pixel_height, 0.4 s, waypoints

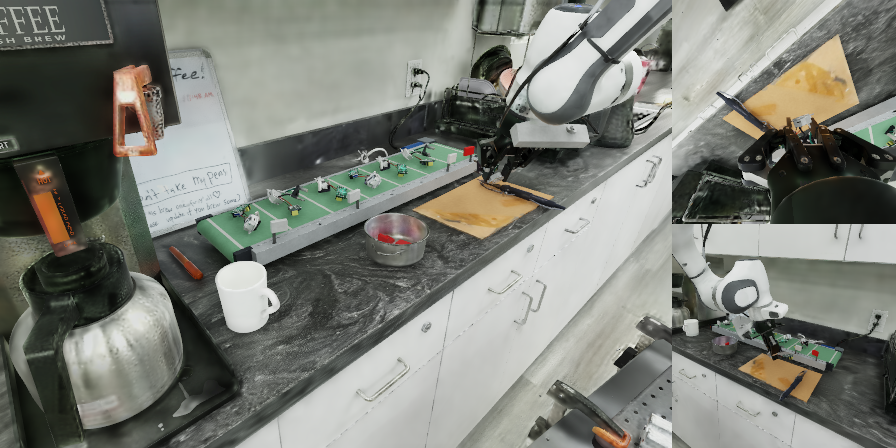R 350 336 803, -7 95 30, -99 -5 -9, 36. Camera 425, 0 49 87, 100 1 0

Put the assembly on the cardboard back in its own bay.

R479137141501455497464
